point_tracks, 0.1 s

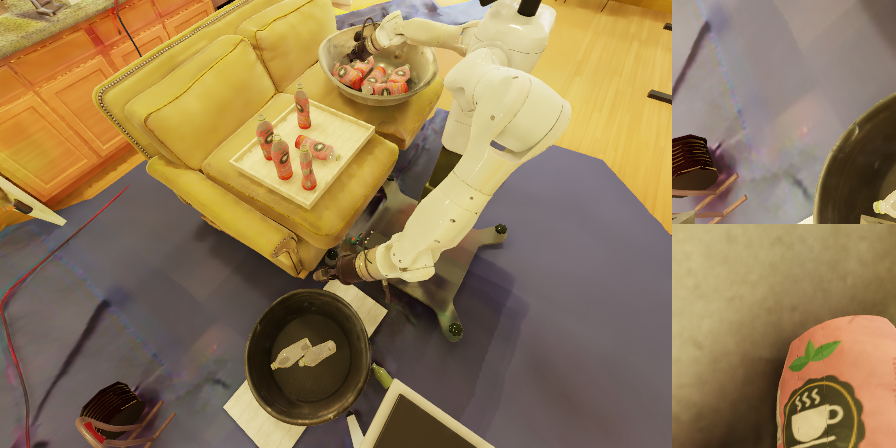R 54 -759 1429, -64 7 77, 63 -52 57, 83. L -30 148 843, -66 28 69, 73 2 69, 54. Camera 1127, -2 -52 -85
0: (365.4, 51.7, 1.337)
1: (340.6, 66.9, 1.399)
2: (353.8, 62.2, 1.458)
10: (355.5, 269.5, 0.760)
11: (334.8, 275.5, 0.869)
12: (314.9, 278.2, 0.818)

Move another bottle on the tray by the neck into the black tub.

0: (367.2, 48.7, 1.300)
1: (341.5, 64.0, 1.364)
2: (354.7, 56.8, 1.419)
10: (352.6, 259.0, 0.765)
11: (333.3, 264.9, 0.877)
12: (312.8, 268.0, 0.825)
